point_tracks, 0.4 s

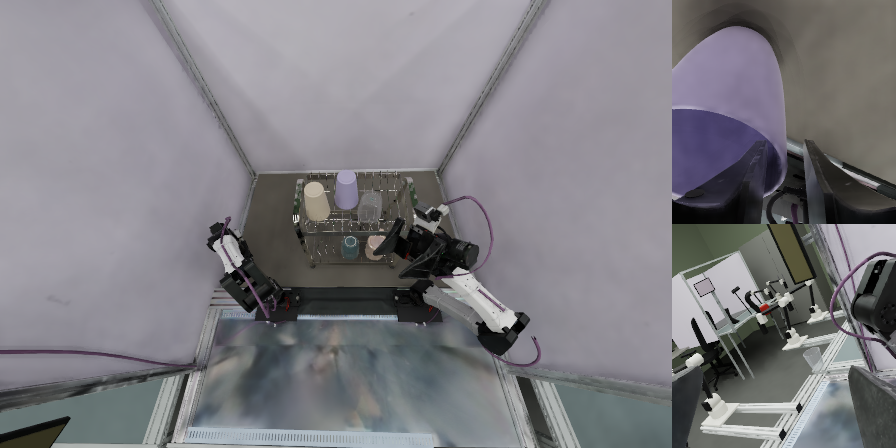R 133 90 501, -86 2 -51, -47 -43 77, 91. L -392 180 913, -8 41 91, 86 -43 27, 24. Camera 960, -3 -50 -87
0: (422.0, 255.6, 0.562)
1: (407.1, 274.7, 0.458)
2: (376.2, 248.8, 0.544)
10: (238.7, 257.1, 0.804)
11: (252.9, 261.9, 0.919)
12: (243.4, 266.6, 0.908)

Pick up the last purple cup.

0: (422.0, 255.6, 0.562)
1: (407.2, 274.7, 0.458)
2: (376.2, 248.8, 0.544)
10: (238.0, 256.8, 0.809)
11: (251.8, 261.1, 0.924)
12: (242.6, 265.6, 0.913)
